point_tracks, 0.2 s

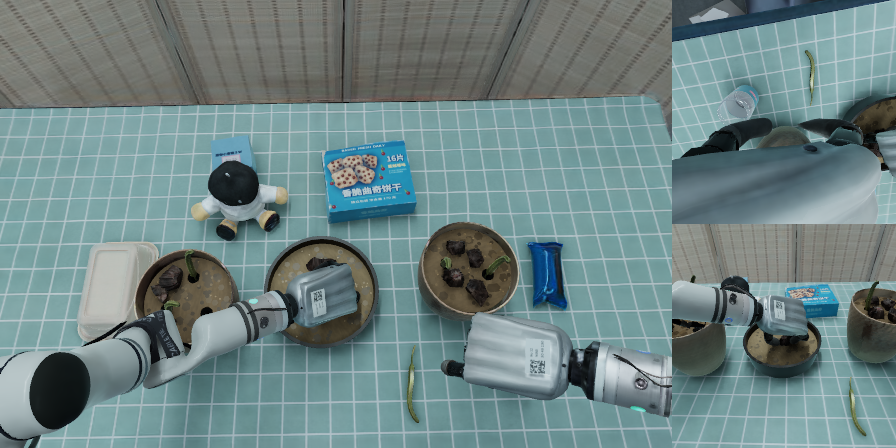R 187 184 627, 1 39 92, -99 -13 7, 26, tips 1 104 120, -9 130 143, -13 84 77, -31 89 70, -47 89 61. L -19 120 838, -3 16 99, 98 -20 7, 24, tips -2 94 123, 15 117 150, 17 85 87, 30 82 75, 47 84 65. Camera 861, -1 -39 -92
0: (511.9, 353.8, 0.516)
1: (500.0, 369.9, 0.625)
2: (463.5, 364.4, 0.628)
3: (0.001, 0.104, 0.120)
4: (-0.009, 0.130, 0.143)
5: (-0.013, 0.084, 0.077)
6: (-0.031, 0.089, 0.070)
7: (-0.047, 0.089, 0.061)
10: (326.2, 292.5, 0.719)
11: (337.9, 291.3, 0.839)
12: (312.5, 296.6, 0.836)
13: (-0.002, 0.094, 0.123)
14: (0.015, 0.117, 0.150)
15: (0.017, 0.085, 0.087)
16: (0.030, 0.082, 0.075)
17: (0.047, 0.084, 0.065)

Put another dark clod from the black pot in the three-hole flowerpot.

0: (511.9, 353.6, 0.516)
1: (502.2, 370.0, 0.625)
2: (461.3, 363.9, 0.628)
4: (-0.009, 0.129, 0.143)
10: (322.6, 290.6, 0.710)
11: (327.8, 291.1, 0.829)
12: (316.3, 293.5, 0.827)
